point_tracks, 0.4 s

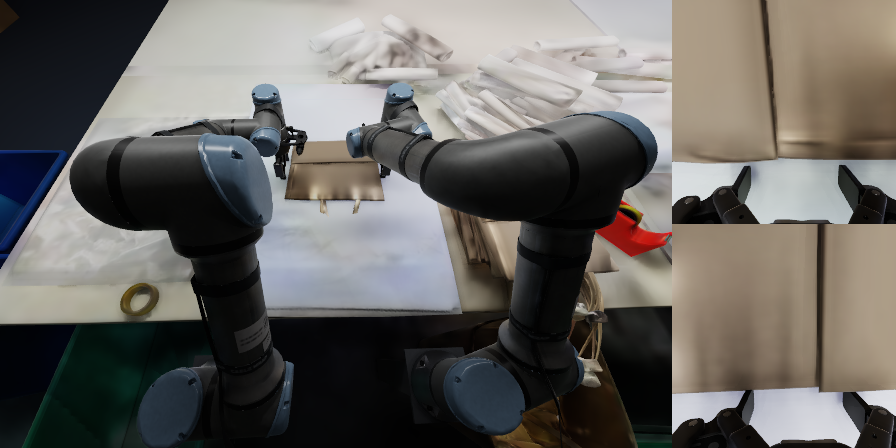R 174 -215 953, -1 46 89, -3 -89 46, 88. L -194 -208 942, -1 46 89, -4 89 -46, 87. Camera 751, 1 -47 -88
0: (386.7, 145.3, 0.846)
1: (382.5, 179.6, 0.928)
2: (379.2, 157.9, 0.978)
10: (279.3, 146.6, 0.836)
11: (283.3, 181.0, 0.918)
12: (287.1, 159.0, 0.967)

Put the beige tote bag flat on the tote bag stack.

0: (385.9, 145.3, 0.847)
1: (381.9, 179.6, 0.928)
2: (378.6, 158.0, 0.978)
10: (281.4, 146.7, 0.837)
11: (285.2, 181.1, 0.919)
12: (289.0, 159.2, 0.968)
